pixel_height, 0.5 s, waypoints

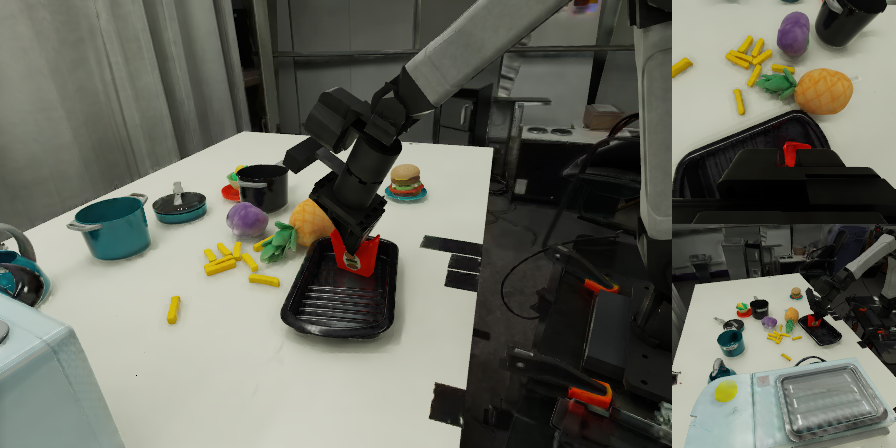R 14 325 529, -36 86 35, 55 -11 83, 0. Camera 380, -2 47 88, 100 4 0

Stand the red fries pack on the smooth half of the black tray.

R354249056499500500514
